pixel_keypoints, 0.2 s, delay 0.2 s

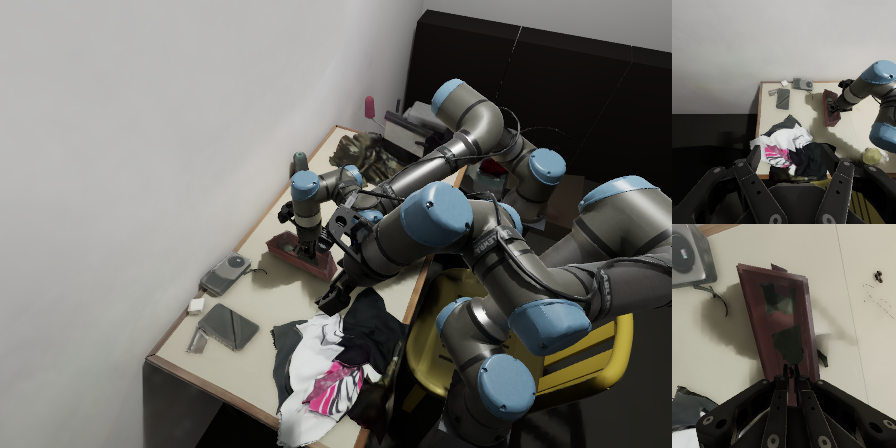R -78 97 1217, 0 64 76, 65 -58 49, 9. L -10 111 705, -46 40 80, 42 -69 59, 87. Camera 1050, 0 -65 -76

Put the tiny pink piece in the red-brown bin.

R473515512474552513478547509
